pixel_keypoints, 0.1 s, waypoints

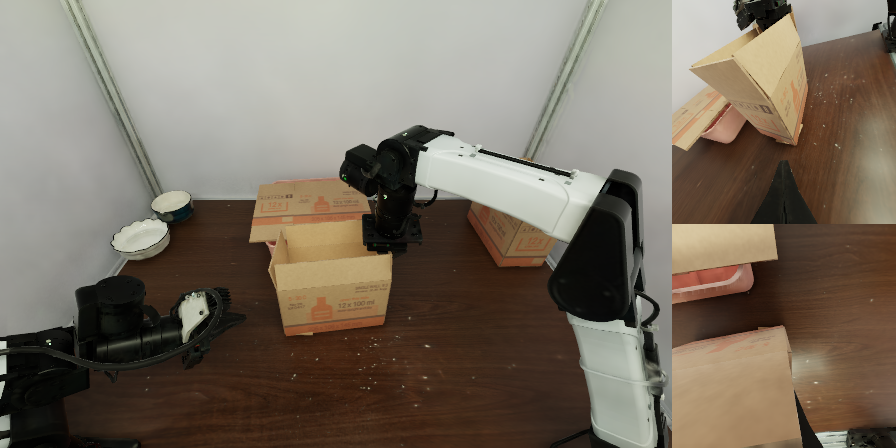R 102 62 603, 4 65 76, 100 -1 -5, 7. L -168 165 524, 78 -2 62, 39 79 -47, 0. Camera 582, 0 -77 -64

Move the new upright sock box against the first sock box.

R557488506545549504555549505 L324666499405649500402634500
